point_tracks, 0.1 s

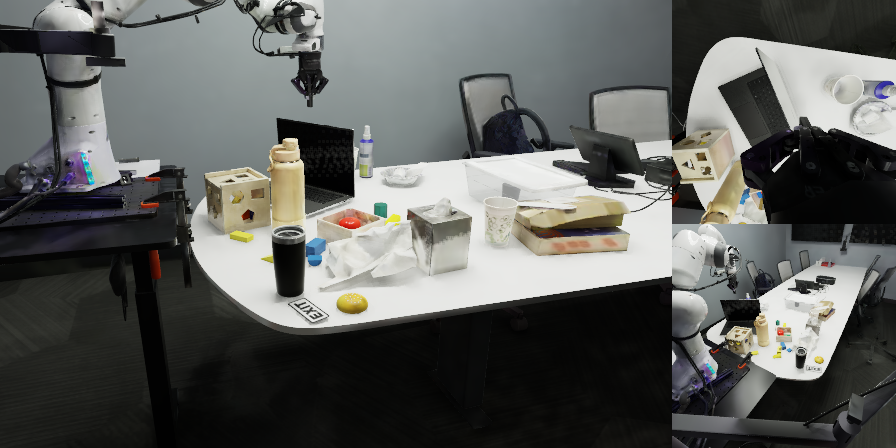R -87 -401 1821, -2 93 37, 89 -15 43, 0. Camera 559, 0 -94 -35
0: (310.0, 66.1, 1.776)
1: (307.1, 103.6, 1.816)
2: (312.6, 103.2, 1.825)

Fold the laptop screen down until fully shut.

0: (314.0, 68.5, 1.798)
1: (311.9, 105.7, 1.835)
2: (317.4, 105.3, 1.844)
